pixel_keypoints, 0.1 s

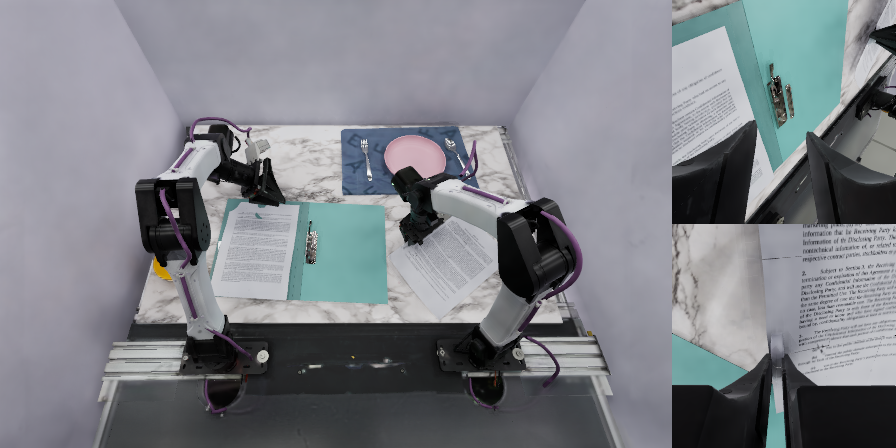R 208 45 902, 21 35 91, 58 71 -40, 8. L -160 -66 883, 75 25 62, 67 -22 -71, 39. Camera 852, 0 -49 -87

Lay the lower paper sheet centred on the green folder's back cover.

R573506491570524490575532494 L401443500449458497435469503
